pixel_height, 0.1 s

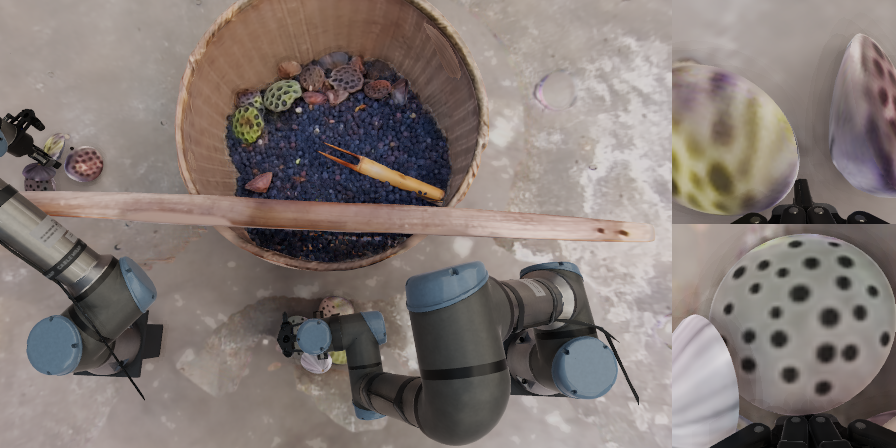R -77 1270 -22, 0 100 0, -10 0 99, 0. L -917 1269 494, 22 97 -13, 77 -25 -59, 0. Camera 1307, -3 97 23, 100 3 0

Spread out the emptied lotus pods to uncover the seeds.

R315335033500500500501 L053171033503500502500
